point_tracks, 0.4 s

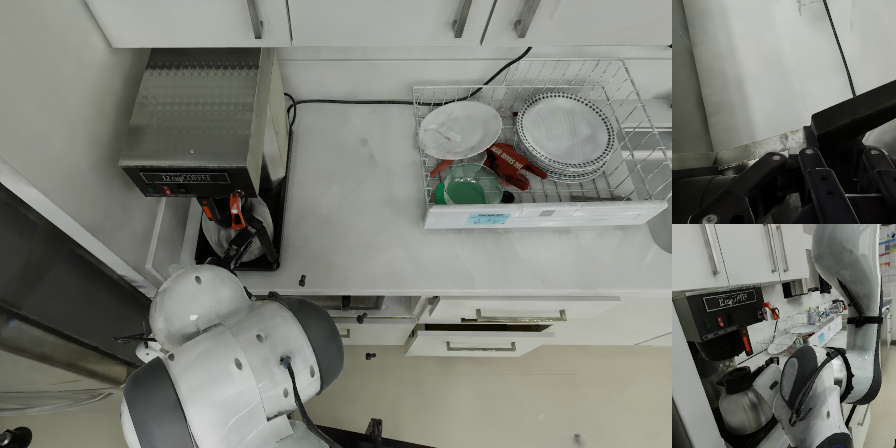R -179 5 963, 51 -75 42, -25 34 91, 24. Camera 1023, -1 -45 -89
0: (222.7, 268.8, 0.912)
1: (257.0, 222.9, 0.942)
2: (255.4, 229.6, 0.983)

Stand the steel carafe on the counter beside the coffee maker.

0: (222.4, 264.3, 0.889)
1: (257.1, 218.7, 0.925)
2: (256.4, 221.5, 0.944)
